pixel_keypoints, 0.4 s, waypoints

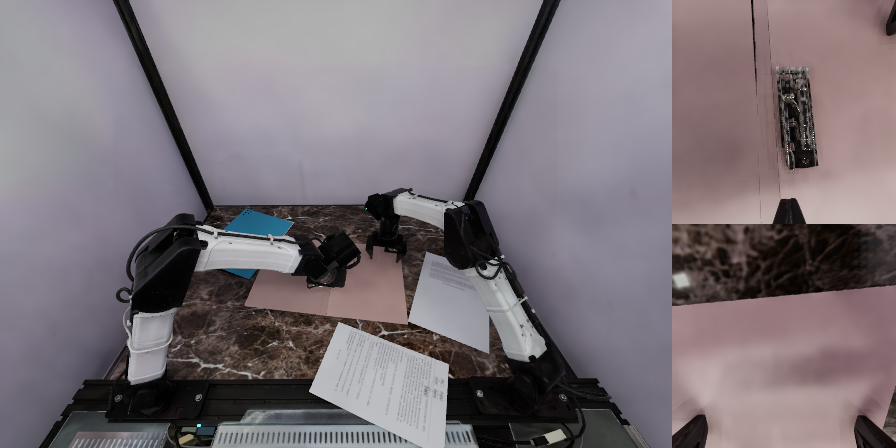R 171 118 874, 2 76 65, 98 12 -18, 85. L -14 155 739, 13 28 95, 98 9 -16, 0. Camera 675, -1 -76 -65

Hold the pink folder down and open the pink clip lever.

R552523518536558510563563510 L487574519497585513490582513
